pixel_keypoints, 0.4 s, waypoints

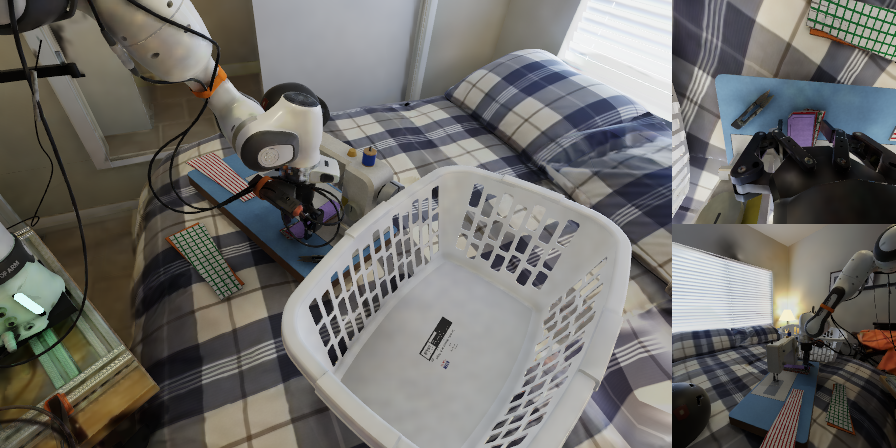R -98 13 899, -10 73 68, -77 -49 41, 66. Camera 732, 2 -71 -70

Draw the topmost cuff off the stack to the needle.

R462455499474524497448497501
